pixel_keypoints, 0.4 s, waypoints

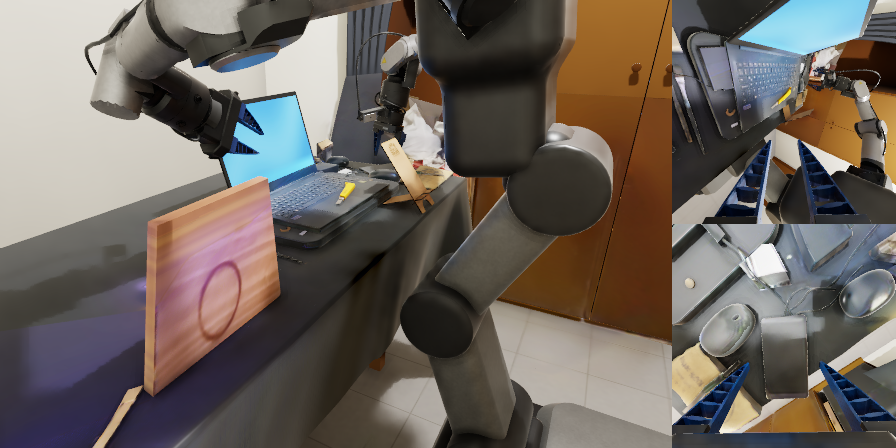R 156 -221 1446, -15 94 30, -42 -34 84, 100. L -154 -159 869, 50 22 83, 19 -97 14, 35. Camera 402, 0 -92 -38

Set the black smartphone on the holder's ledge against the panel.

R555343502559405499539392505 L376338500424355500417400499
